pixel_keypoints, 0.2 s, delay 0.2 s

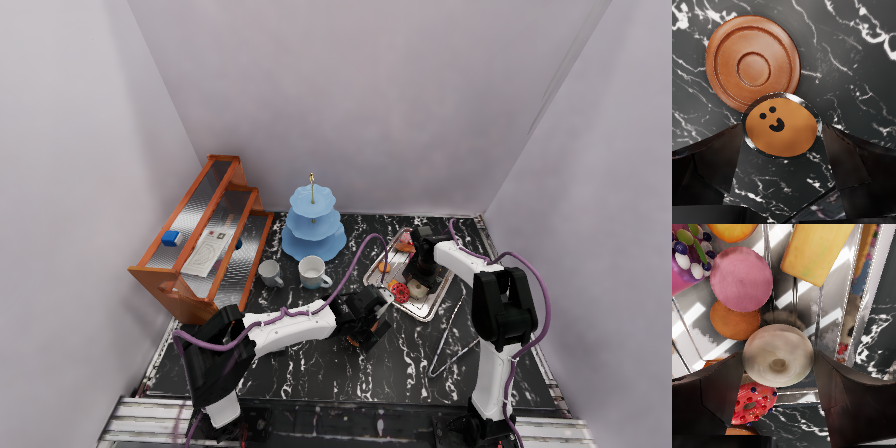R 288 212 927, 20 50 84, 78 44 -45, 66. L 67 307 779, 34 34 87, 68 56 -48, 84. Camera 847, 2 -68 -74

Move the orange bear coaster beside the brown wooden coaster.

R585578505577591492589601511 L539684462562708450551673440
